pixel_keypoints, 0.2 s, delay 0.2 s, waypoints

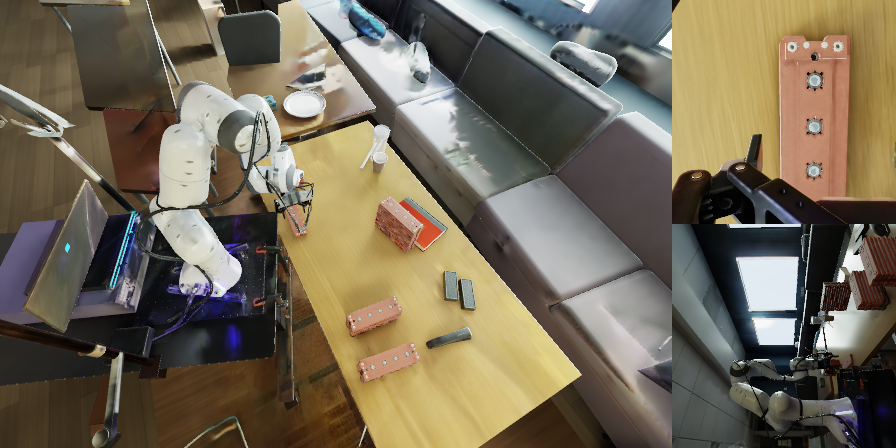R -187 -41 1337, 6 69 72, -94 29 -20, 89. Camera 1173, 1 -54 -84

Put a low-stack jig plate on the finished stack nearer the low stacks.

R453452513470479510447489511
